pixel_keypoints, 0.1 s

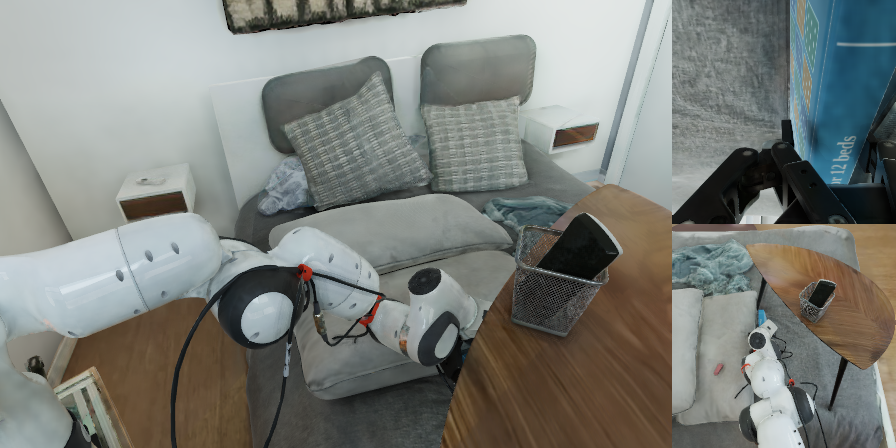R 386 305 964, 63 57 53, -27 -47 84, 45. Camera 391, -7 -85 -51

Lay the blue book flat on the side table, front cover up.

R643662504674712502655677507
